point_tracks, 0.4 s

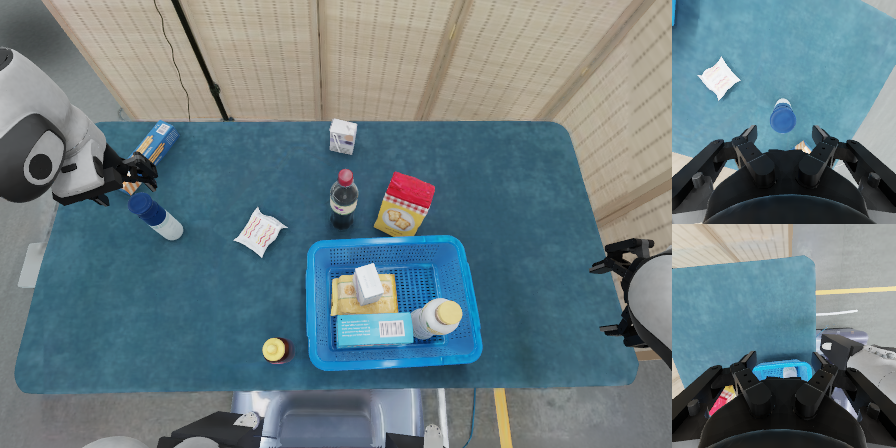R 419 118 552, -2 37 93, -9 93 -37, 84. L -413 -61 702, -2 38 93, -93 34 -16, 85. Camera 848, 2 -36 -93
0: (671.9, 283.0, 0.440)
1: (596.6, 266.8, 0.571)
2: (609.2, 333.7, 0.533)
10: (92.1, 161.0, 0.591)
11: (102.2, 202.2, 0.694)
12: (155.9, 185.3, 0.710)

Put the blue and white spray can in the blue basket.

0: (671.9, 283.1, 0.440)
1: (596.6, 266.6, 0.571)
2: (609.2, 333.8, 0.533)
10: (115.2, 180.4, 0.650)
11: (122.0, 215.3, 0.754)
12: (170.7, 198.5, 0.770)
